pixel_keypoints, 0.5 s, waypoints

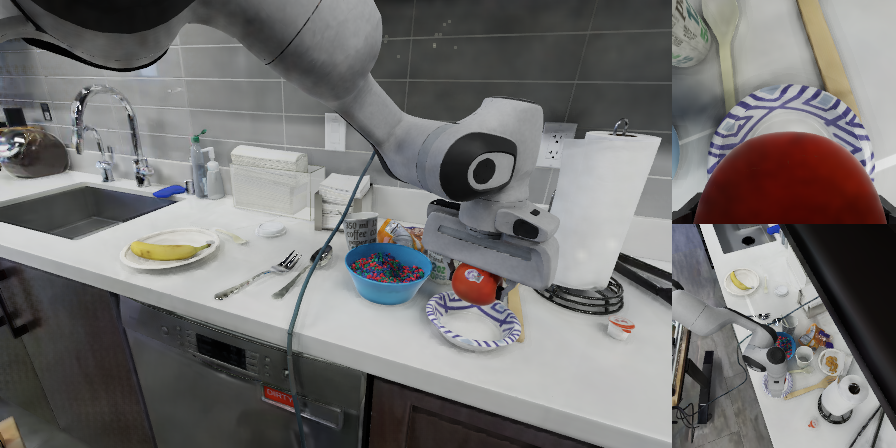R 232 98 561, -1 92 38, 72 28 -64, 67. Camera 400, 1 -92 -38

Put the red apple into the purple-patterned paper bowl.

R653507509618587516659622511
